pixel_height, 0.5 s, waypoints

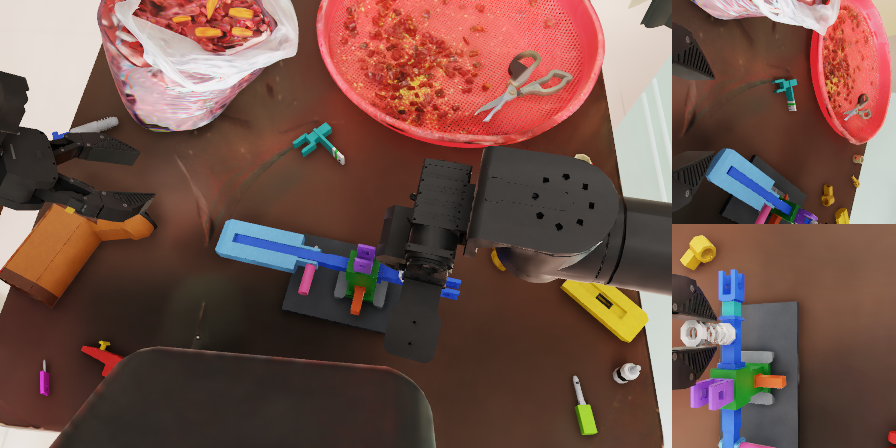R 98 681 288, 8 97 24, -97 1 24, 24. L -262 641 392, 67 67 31, 42 0 -91, 68. Camera 819, 0 89 45, 100 0 0

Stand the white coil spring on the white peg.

R410262138500500500513 L140179178500500500501
